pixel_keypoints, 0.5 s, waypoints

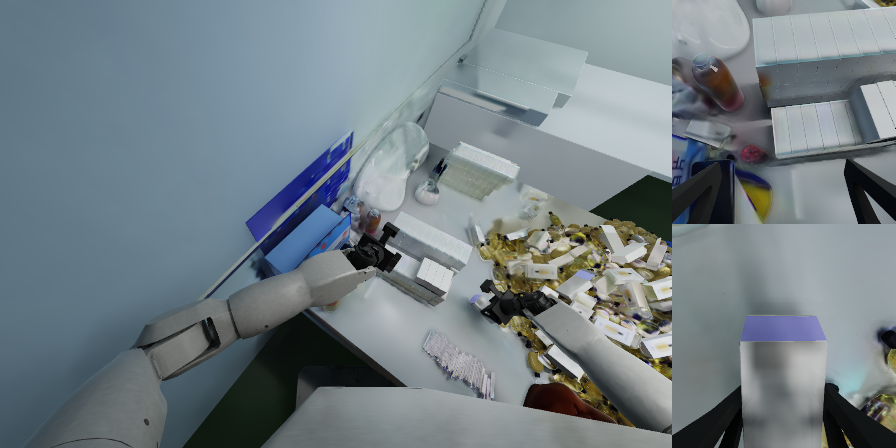R 571 315 892, -15 35 93, 77 -54 33, 52. L 159 84 804, 45 -8 89, 76 55 -34, 90. Base. Camera 999, 1 -53 -85

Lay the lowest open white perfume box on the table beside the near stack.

R657647515627647520639635512 L536547500561552498533522502
